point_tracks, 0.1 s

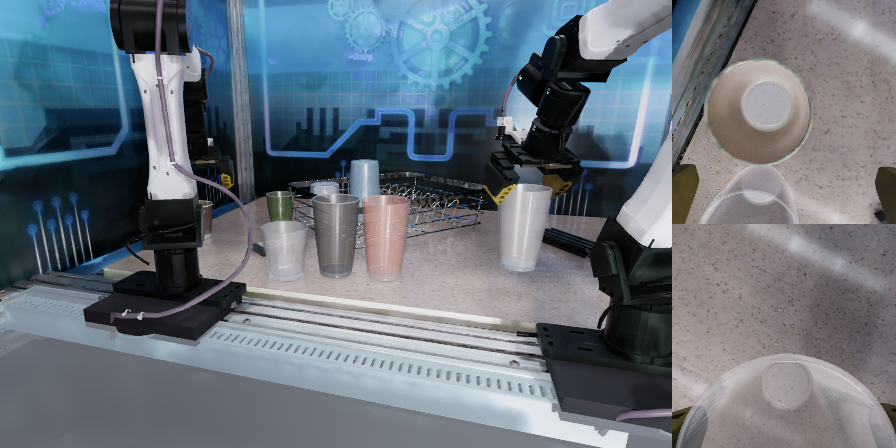R 316 -46 718, -7 77 63, 98 -7 19, 81. L -299 -79 936, -4 82 57, 98 -7 18, 91. Camera 294, 0 -96 -27
0: (550.0, 133.1, 0.642)
1: (495.3, 198.7, 0.708)
2: (548.6, 195.6, 0.727)
10: (193.0, 137.6, 0.868)
11: (226.8, 187.1, 0.946)
12: (174.7, 189.8, 0.927)

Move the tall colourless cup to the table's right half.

0: (557.6, 135.7, 0.639)
1: (513.0, 200.0, 0.711)
2: (545.2, 198.6, 0.720)
10: (186.6, 135.9, 0.859)
11: (220.2, 186.7, 0.936)
12: (166.5, 189.1, 0.913)
